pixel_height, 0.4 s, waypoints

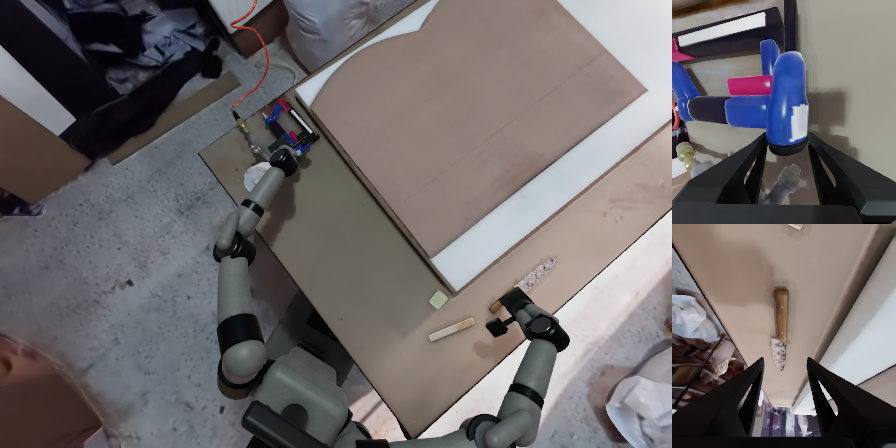R 542 1011 -51, 29 94 17, -62 5 79, 51. L -170 1096 453, 2 94 33, 60 26 -76, 48. Camera 1128, 0 98 18, 100 0 0

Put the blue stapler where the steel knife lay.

R515302117500500500501 L308182033500514499455
